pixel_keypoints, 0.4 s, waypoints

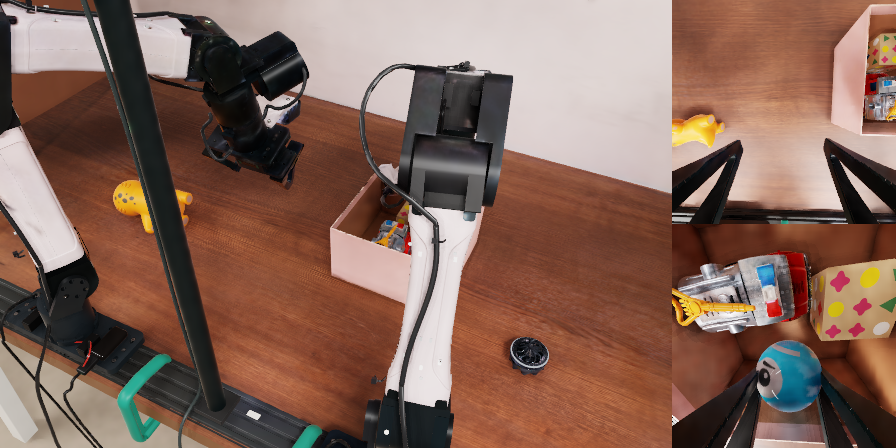R 157 17 949, -2 78 63, 53 -53 67, 49. L -110 -76 922, 13 48 87, 89 33 -31, 85. Camera 717, 0 -75 -66

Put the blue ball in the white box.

R610436510598536527604522497 L383345487439437485380407489
